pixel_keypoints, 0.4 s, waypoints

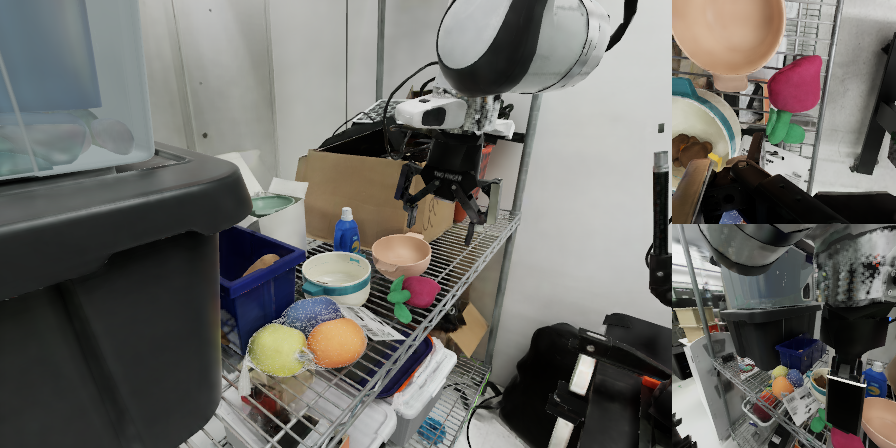R 162 17 546, -5 90 44, 84 27 -47, 84. Camera 360, -1 -93 -37

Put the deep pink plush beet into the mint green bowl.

R595484609555568576613590611
